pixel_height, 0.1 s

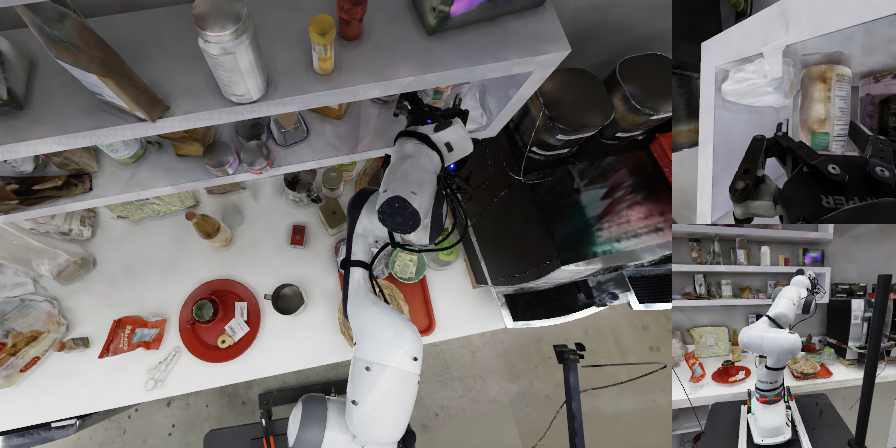R 212 645 450, 33 33 88, -94 0 35, 78. Camera 1209, 1 97 25, 100 -1 0

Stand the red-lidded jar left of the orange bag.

R436089563501499499499
